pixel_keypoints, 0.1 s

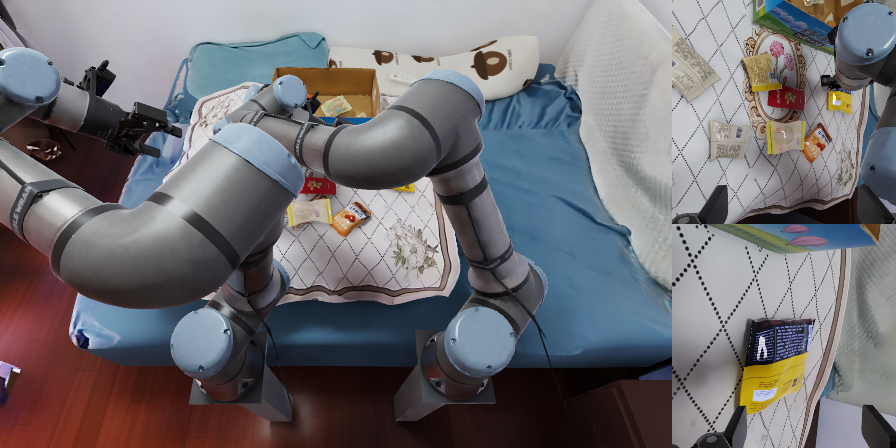R 46 -207 1089, 81 31 50, 59 -53 -61, 79. L -354 -171 818, 64 19 75, 75 -36 -55, 87. Camera 931, -2 -53 -85

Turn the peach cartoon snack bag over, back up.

R486373463507424461527386495 L276349500350362498323399502
